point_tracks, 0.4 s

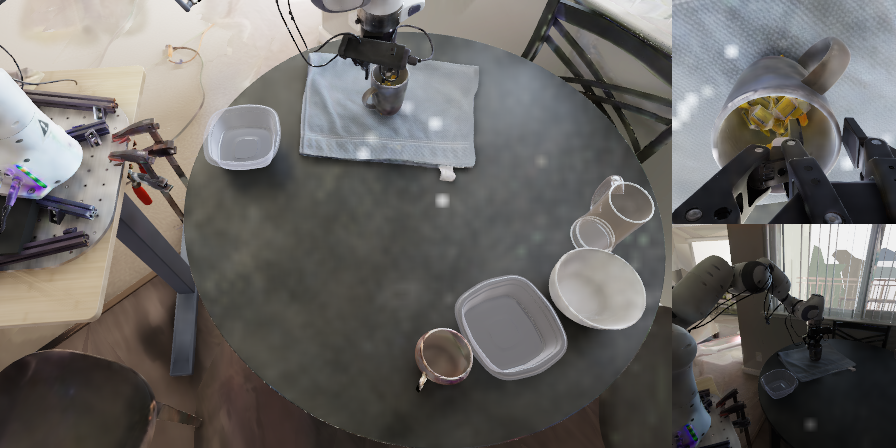R 94 -348 1016, 6 36 93, -96 -24 15, 36. Camera 849, 0 -46 -89
0: (377.8, 36.3, 0.904)
1: (387.7, 77.6, 1.012)
2: (364.5, 73.0, 1.020)

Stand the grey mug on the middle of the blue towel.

0: (373.9, 8.7, 0.842)
1: (393.6, 57.3, 0.947)
2: (351.1, 49.3, 0.961)
